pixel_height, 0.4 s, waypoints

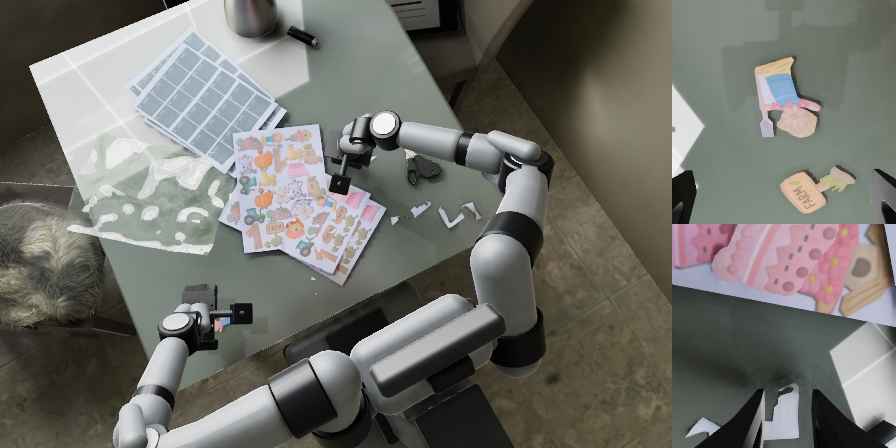R 32 1370 490, 0 100 0, -97 0 25, 23. L -275 1335 118, 0 100 1, 5 1 -100, 86. Camera 1391, 0 97 24, 100 0 0

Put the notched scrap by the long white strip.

R350155054500500499515 L207320056500500500501
